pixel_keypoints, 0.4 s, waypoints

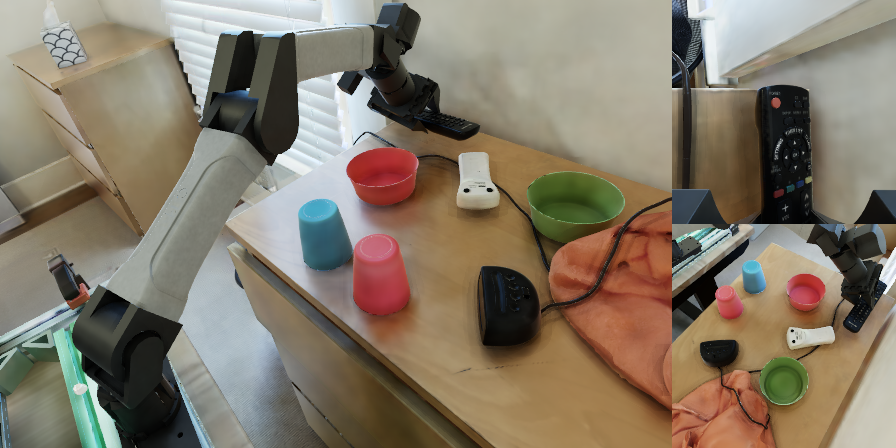R 178 -196 864, 38 17 91, 53 -85 -6, 37. Camera 460, -16 -76 -63

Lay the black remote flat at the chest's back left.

R581313510588368509601336509
